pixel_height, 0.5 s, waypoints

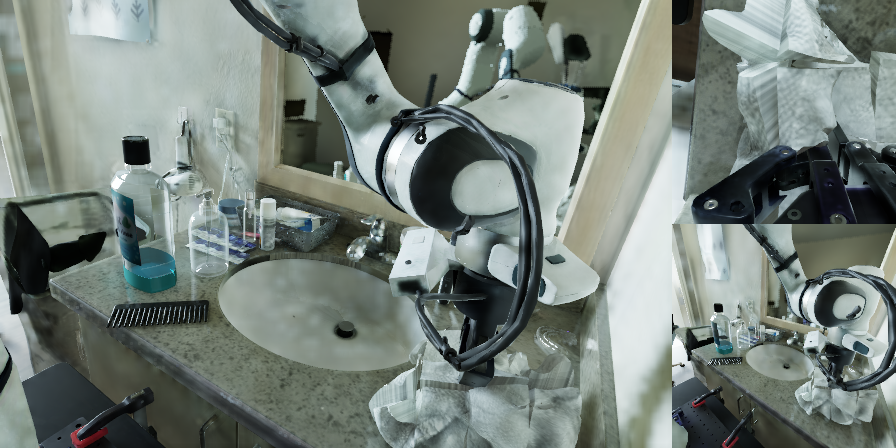R 190 351 359, 2 100 -3, 31 2 95, 10. Camera 427, 4 39 92, 100 -10 0

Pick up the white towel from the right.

R458386074503501501490
